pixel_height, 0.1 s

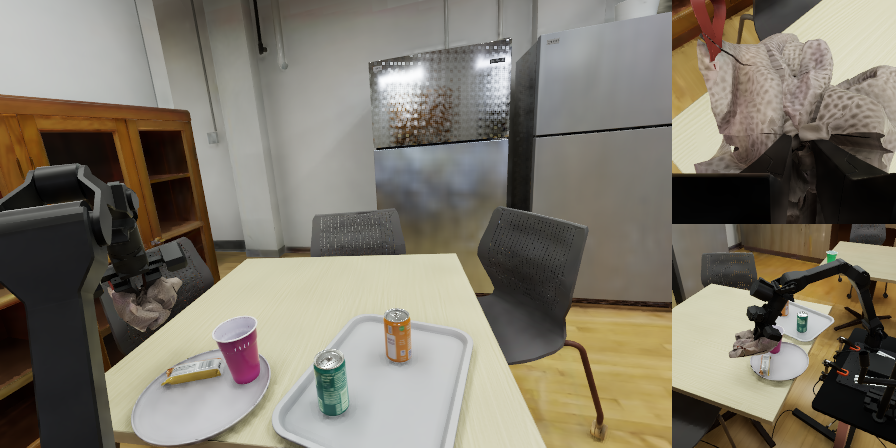R -437 263 635, -26 84 47, 81 -7 58, 8. Camera 479, -2 24 97, 100 10 0

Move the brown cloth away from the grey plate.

R145299178503500500492
